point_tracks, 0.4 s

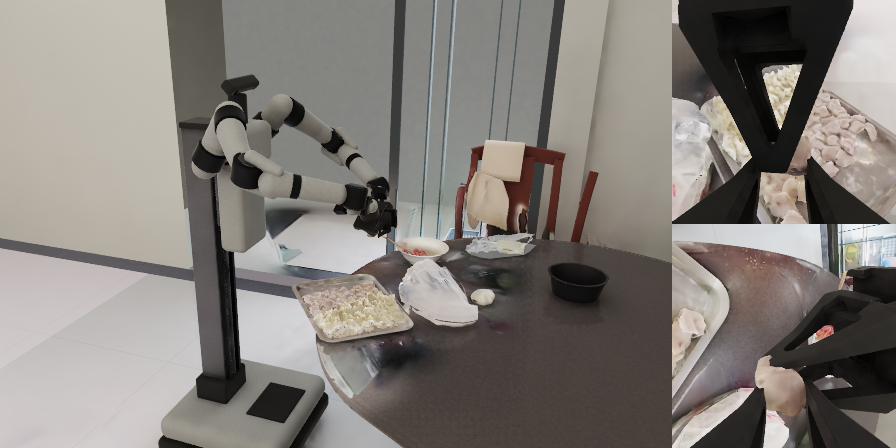R 114 19 1789, 19 51 84, 40 -82 41, 24. L 116 28 1806, -30 59 -75, -95 -11 29, 28. Camera 820, 0 -94 -34
0: (368.0, 209.1, 1.688)
1: (371.2, 236.4, 1.780)
2: (376.7, 224.3, 1.798)
10: (383.7, 210.5, 1.895)
11: (366.6, 232.4, 1.813)
12: (381.8, 234.2, 1.799)

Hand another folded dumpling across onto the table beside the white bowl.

0: (368.0, 209.1, 1.688)
1: (370.2, 238.5, 1.777)
2: (377.7, 222.1, 1.801)
10: (383.7, 210.5, 1.895)
11: (366.8, 232.5, 1.813)
12: (381.6, 234.2, 1.799)
